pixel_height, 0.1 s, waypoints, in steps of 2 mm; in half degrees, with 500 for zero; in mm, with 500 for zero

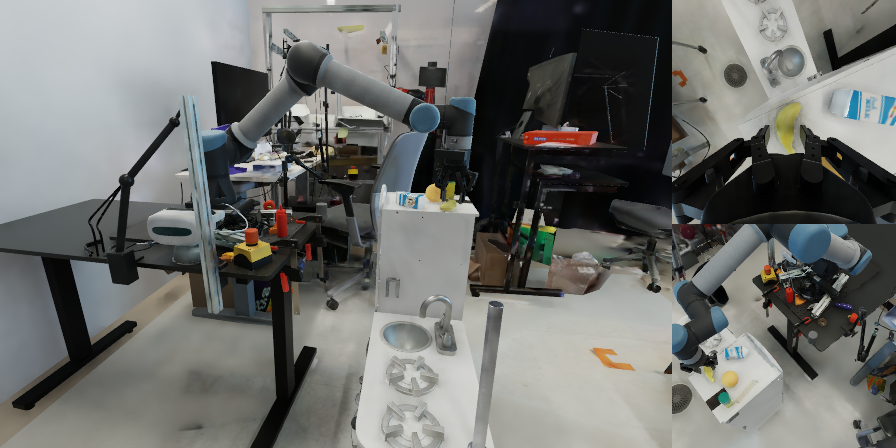R 375 275 1131, 0 100 0, -82 0 58, 47. Camera 974, 0 31 95, 100 0 0

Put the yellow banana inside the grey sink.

R452203341500500500500
